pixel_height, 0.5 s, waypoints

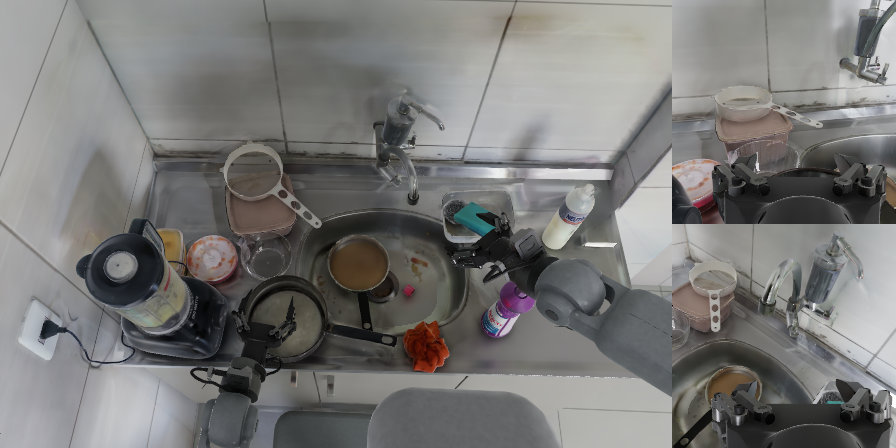R 233 1016 484, -36 67 65, 79 -15 60, 89. L -151 1159 399, 17 27 95, 98 1 -18, 89. Camera 1435, -1 90 44, 100 1 0

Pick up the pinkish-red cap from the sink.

R463244379489507483500
